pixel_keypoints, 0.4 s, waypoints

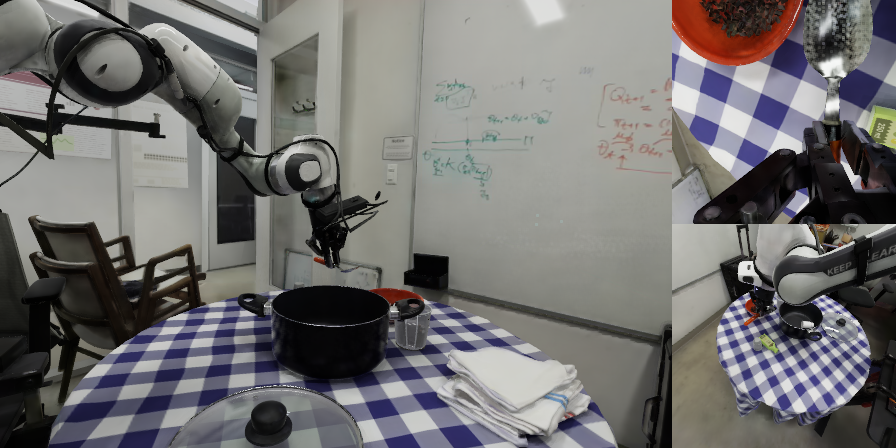R -8 106 901, 19 95 25, -79 29 -54, 14. Camera 338, 3 -99 -10

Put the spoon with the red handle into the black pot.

R481482392493549390486553397
